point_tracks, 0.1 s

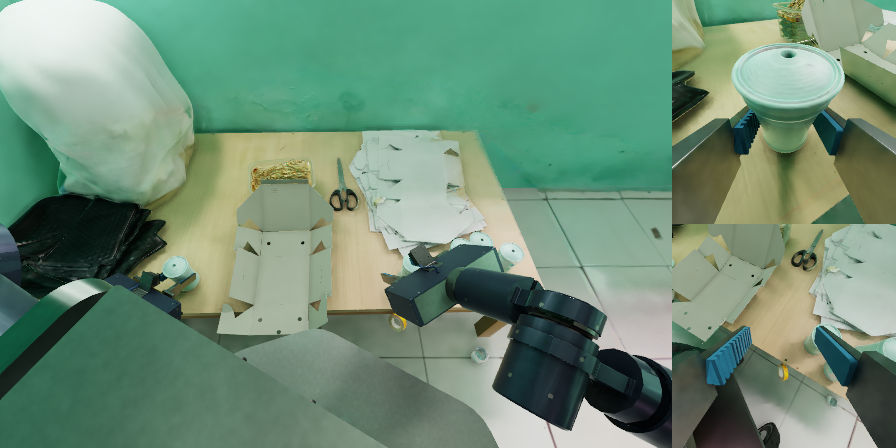R 122 86 599, -33 0 94, 86 -42 30, 60. L -346 114 718, 35 -35 87, 91 34 -23, 42. Base. Head 28 55. Camera 700, 0 -57 -82
0: (442.5, 280.7, 0.485)
1: (383.7, 279.9, 0.587)
2: (417.8, 260.1, 0.611)
10: (134.0, 305.3, 0.614)
11: (193.0, 279.8, 0.711)
12: (171.0, 269.6, 0.725)
base: (0.000, 0.000, 0.000)
head: (0.488, 0.959)

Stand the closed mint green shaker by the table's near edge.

0: (442.4, 280.7, 0.485)
1: (383.5, 280.0, 0.586)
2: (417.8, 260.1, 0.611)
10: (133.7, 305.7, 0.614)
11: (185.2, 276.7, 0.716)
12: (178.0, 273.4, 0.721)
head: (0.486, 0.958)
